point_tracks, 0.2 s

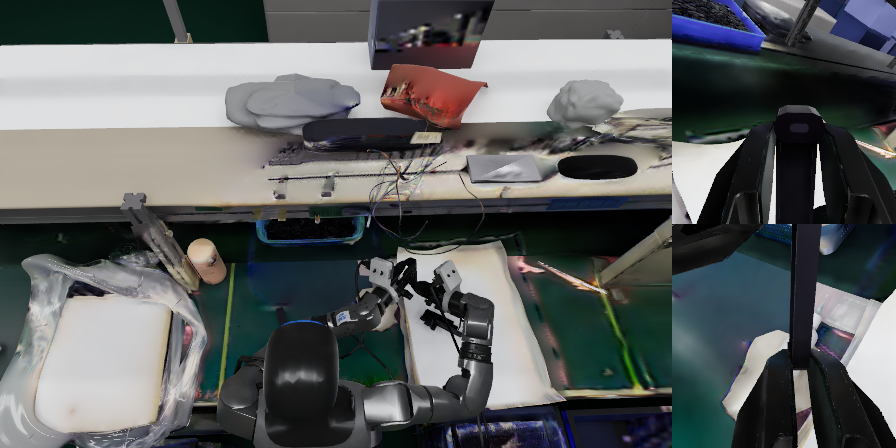R 198 152 1017, -70 -23 68, 71 -39 59, 7. L 175 98 989, 64 -60 48, 71 23 -67, 20. Camera 1101, 1 -51 -86
0: (460.3, 303.5, 0.935)
1: (413.1, 288.5, 1.009)
2: (419.7, 283.2, 1.025)
10: (379.5, 299.6, 0.932)
11: (416.0, 267.5, 0.976)
12: (402.4, 262.6, 1.002)

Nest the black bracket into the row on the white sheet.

0: (460.4, 303.6, 0.935)
1: (414.1, 287.8, 1.011)
2: (418.9, 283.9, 1.023)
10: (379.5, 299.6, 0.932)
11: (412.6, 266.2, 0.982)
12: (405.7, 263.8, 0.996)
